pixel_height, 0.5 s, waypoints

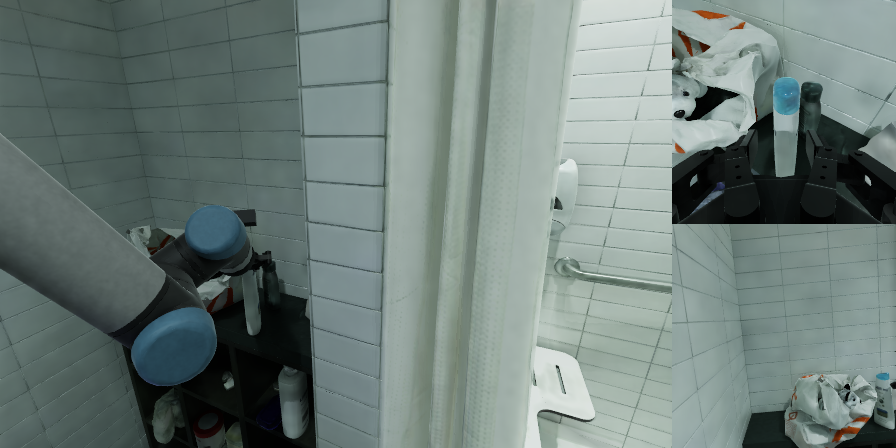R -215 309 654, -15 58 80, 98 0 19, 45. Camera 798, -1 31 95, 100 2 0

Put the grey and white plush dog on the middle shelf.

R196261521505480501531
